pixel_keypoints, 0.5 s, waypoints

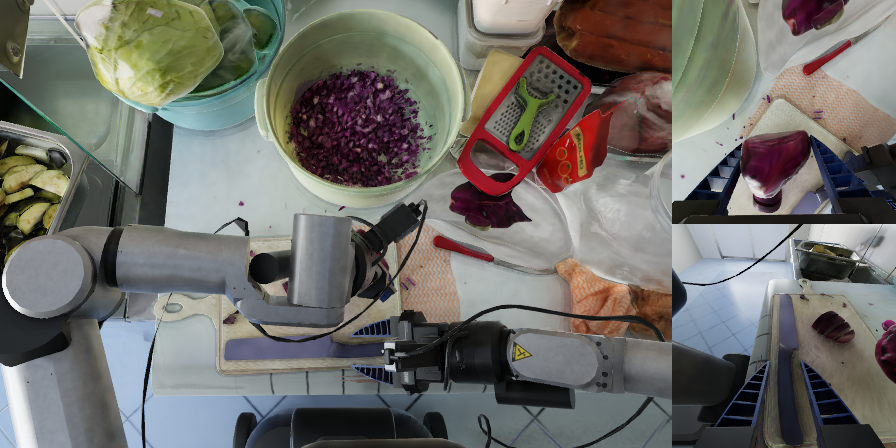R 40 207 837, -84 12 53, -3 -98 19, 44. L 50 54 831, 26 1 97, 65 74 -18, 84. Camera 895, 0 -24 -97

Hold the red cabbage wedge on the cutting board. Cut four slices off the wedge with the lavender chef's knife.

R604701478535735478533663481 L524549523555569523523516517
